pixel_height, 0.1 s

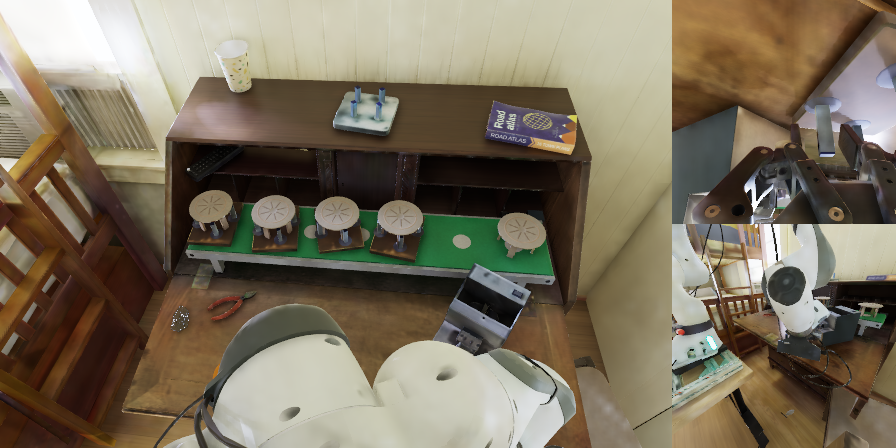R 193 916 302, -20 70 68, -96 0 -28, 39. Camera 947, -3 77 63, 100 4 0

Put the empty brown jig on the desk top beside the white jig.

R450394034500500500461
